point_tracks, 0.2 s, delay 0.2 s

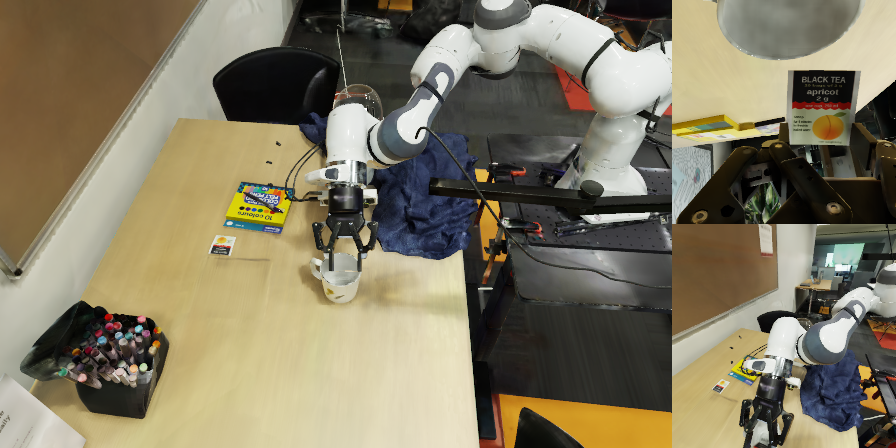R 20 90 1021, -1 99 -11, 98 -1 -18, 55. Camera 975, 0 -68 -74
0: (345.9, 210.3, 1.034)
1: (327.8, 267.4, 1.028)
2: (363.5, 267.5, 1.014)

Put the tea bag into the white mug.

0: (343.9, 199.5, 1.056)
1: (332.7, 254.8, 1.042)
2: (349.0, 255.6, 1.039)
